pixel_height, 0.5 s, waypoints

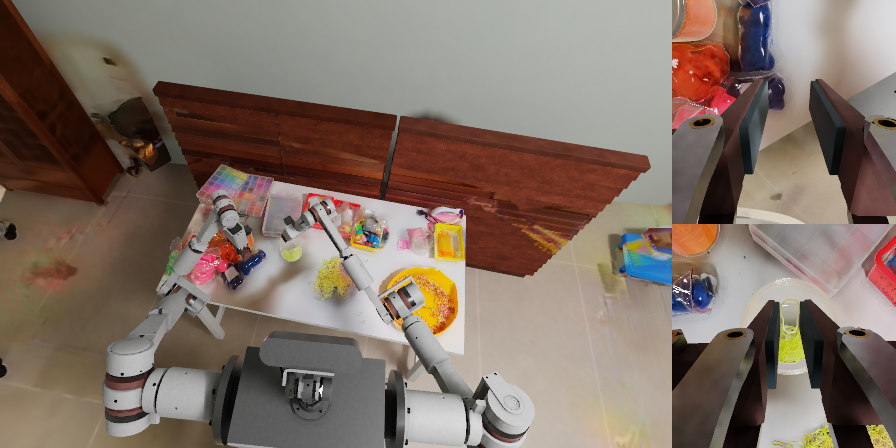R -140 1197 716, -26 90 35, 80 0 60, 13. L -286 1135 606, 1 100 0, 70 0 -72, 27. Camera 1333, 2 84 54, 100 -3 0

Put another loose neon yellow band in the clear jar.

R287236126501502500487 L242254198500500500501
